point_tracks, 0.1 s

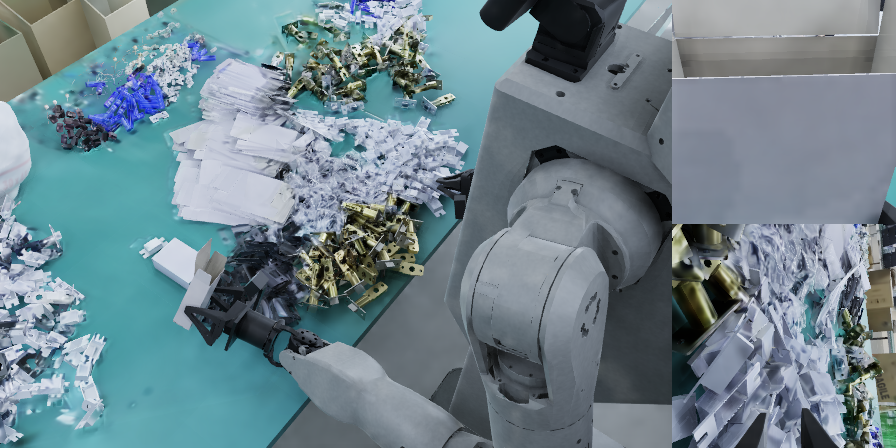R 233 -88 1388, -80 -15 58, -15 -88 -45, 15. L -249 142 1161, -90 -43 10, 27 -36 89, 70. Camera 1113, 0 -63 -77
0: (494.0, 190.8, 1.319)
1: (443.0, 191.3, 1.396)
2: (441.7, 176.6, 1.380)
10: (258.1, 330.5, 1.149)
11: (211.1, 290.4, 1.201)
12: (188.5, 313.4, 1.121)

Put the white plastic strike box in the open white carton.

0: (509.0, 205.3, 1.338)
1: (458.0, 201.8, 1.416)
2: (457.8, 186.9, 1.398)
10: (258.1, 330.6, 1.149)
11: (210.7, 290.8, 1.200)
12: (188.9, 312.9, 1.123)
